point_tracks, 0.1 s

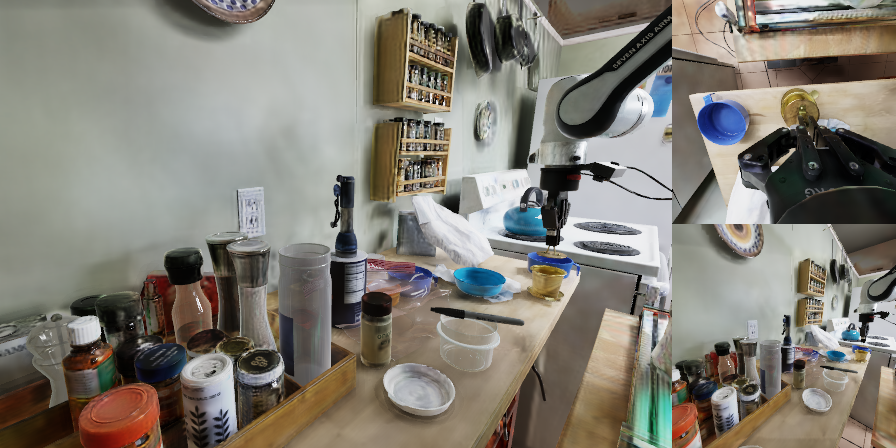R 500 37 761, 1 98 18, -74 12 -66, 11. Camera 330, 0 -98 -21
0: (558.7, 187.7, 0.740)
1: (554.9, 238.9, 0.772)
2: (550.7, 241.0, 0.751)

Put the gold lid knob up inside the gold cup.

0: (557.8, 191.9, 0.742)
1: (553.0, 243.2, 0.770)
2: (550.3, 244.6, 0.757)
